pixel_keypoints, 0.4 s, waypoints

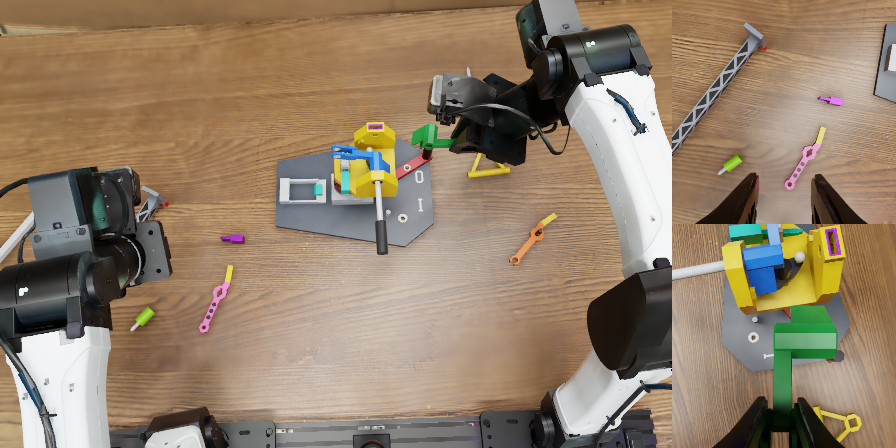R 166 -109 756, -45 20 87, 15 -94 30, 15. L -241 27 702, -5 -12 99, 98 -18 3, 28. Camera 900, -4 -33 -94

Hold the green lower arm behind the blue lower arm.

R649306498592380501593360495 L275559500326527500292538500
